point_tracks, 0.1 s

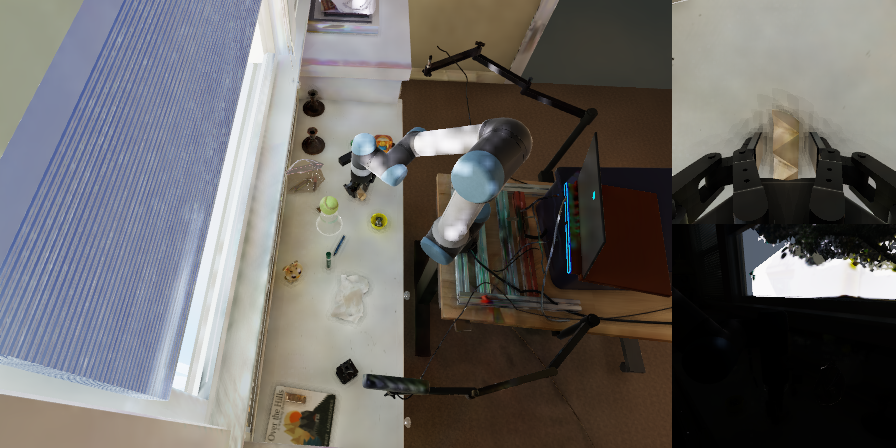R 89 -124 1616, 0 45 89, 83 -49 25, 42. Camera 1404, 0 -46 -89
0: (361.3, 173.1, 1.509)
1: (352.8, 194.8, 1.608)
2: (366.4, 187.0, 1.623)

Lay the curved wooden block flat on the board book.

0: (361.3, 172.8, 1.507)
1: (357.2, 192.0, 1.611)
2: (362.0, 189.2, 1.617)
